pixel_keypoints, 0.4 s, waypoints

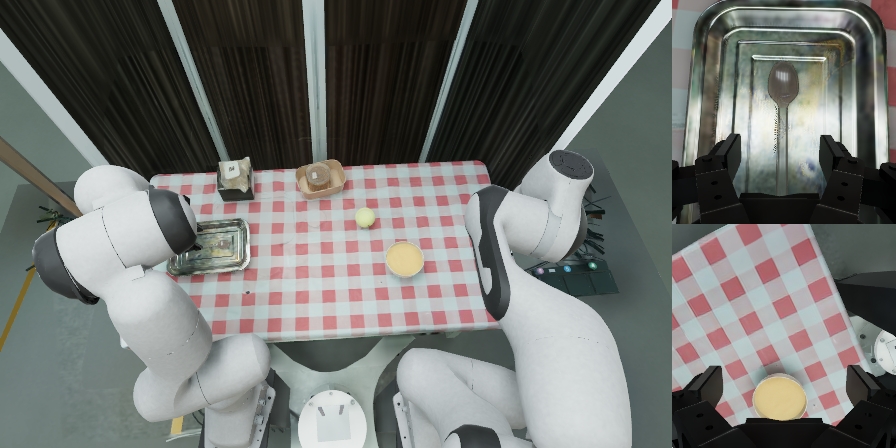R 373 52 924, -1 45 89, -38 82 -42, 85. L -426 42 1216, 37 40 84, 13 88 -47, 54. Camera 1160, 0 -48 -88

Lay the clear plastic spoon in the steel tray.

R680498500 L323475427353527425355479440
